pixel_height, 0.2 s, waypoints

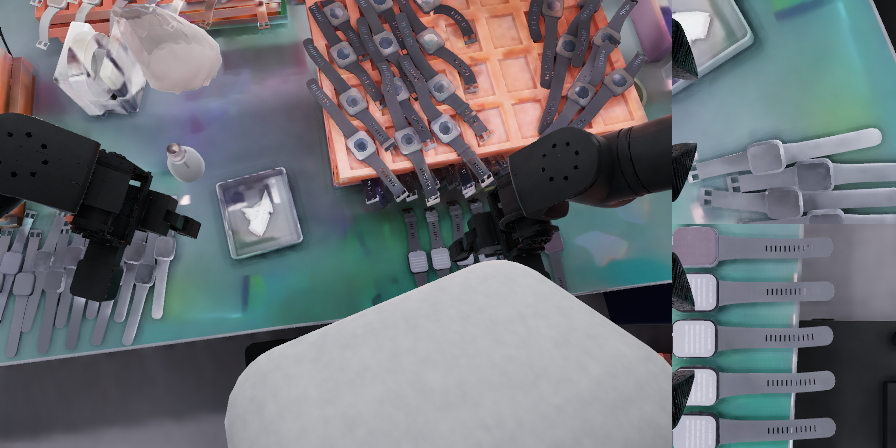R 251 816 150, 1 100 -9, -99 0 -15, 45. L -274 751 188, -1 100 7, -97 -3 26, 46. Camera 886, 0 97 25, 100 0 0

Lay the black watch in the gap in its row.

done
